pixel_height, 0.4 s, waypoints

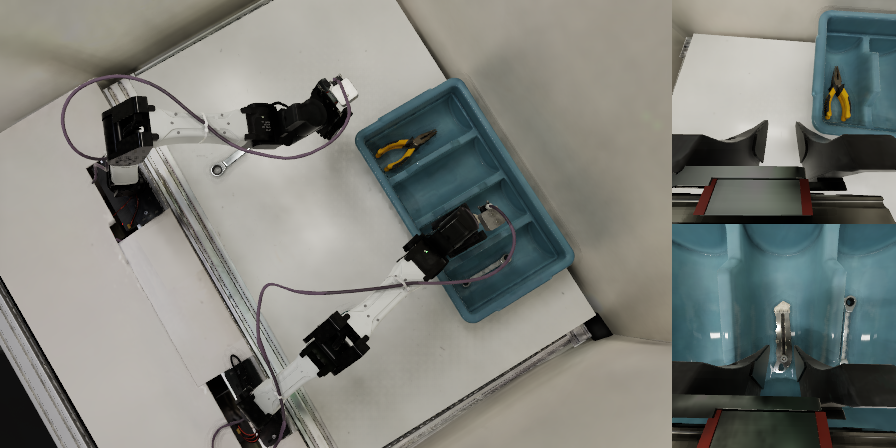R 293 1286 141, 59 73 34, 51 -1 -86, 40. L 10 1197 412, 67 50 54, 61 3 -79, 47. Camera 1340, 0 99 12, 100 0 0

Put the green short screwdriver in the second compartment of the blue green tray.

R451241114501500499499 L313099152498498499499
